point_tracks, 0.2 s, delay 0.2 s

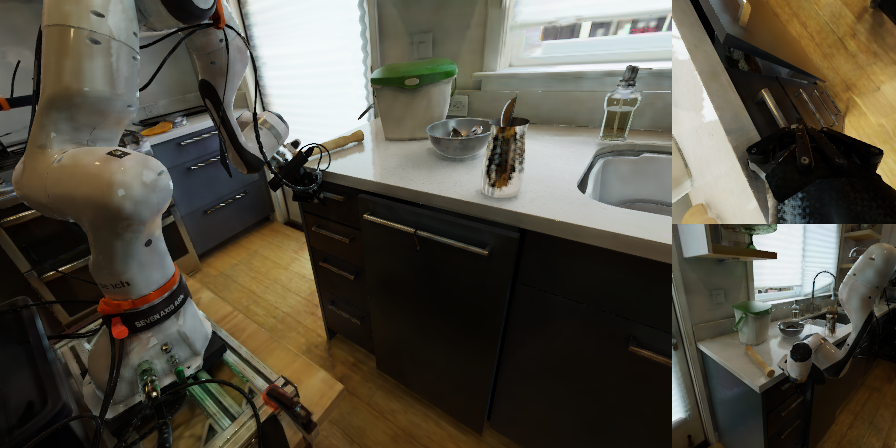R -42 -71 1059, 67 64 37, -73 65 20, 0. Camera 368, -13 -85 -50
0: (295.9, 175.9, 1.015)
1: (325.1, 199.8, 1.057)
2: (320.6, 203.9, 1.061)

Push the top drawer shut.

0: (299.2, 170.7, 1.027)
1: (328.4, 193.5, 1.071)
2: (324.0, 197.7, 1.076)
